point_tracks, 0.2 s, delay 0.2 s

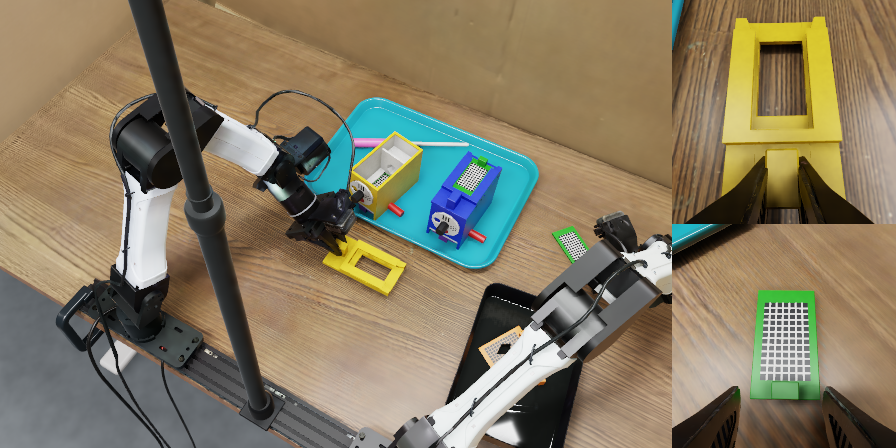R 462 67 1209, -26 -14 96, 93 -30 21, 44. L 5 41 1227, 60 70 38, -51 70 -49, 16. Camera 1067, -1 -56 -83
0: (637.4, 275.7, 1.094)
1: (576.3, 266.9, 1.202)
2: (606.7, 255.8, 1.216)
10: (297.9, 199.5, 1.182)
11: (333.8, 253.5, 1.218)
12: (343.8, 239.3, 1.236)

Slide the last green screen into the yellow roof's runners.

0: (632.8, 275.0, 1.105)
1: (573.0, 266.2, 1.213)
2: (602.7, 255.4, 1.226)
10: (297.8, 199.6, 1.182)
11: (336.0, 250.4, 1.222)
12: (341.6, 242.5, 1.232)
